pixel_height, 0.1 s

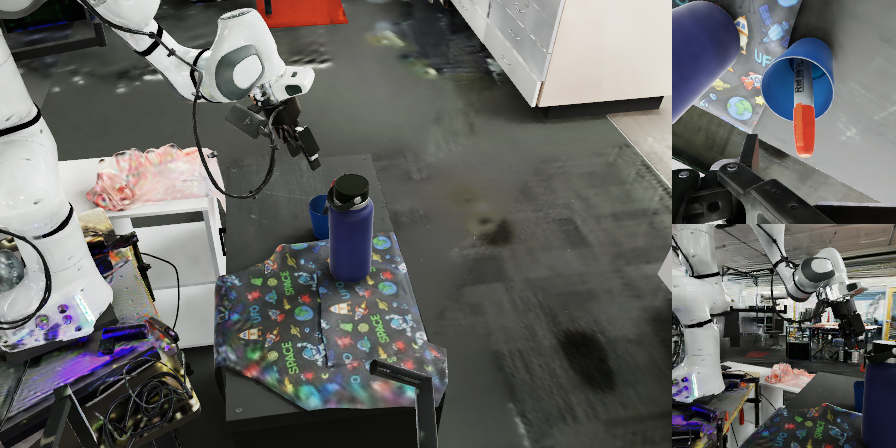R -69 767 1079, 33 94 -4, -51 22 83, 88. Camera 952, 0 66 75, 100 1 0

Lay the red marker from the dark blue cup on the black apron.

R316164175500499497500
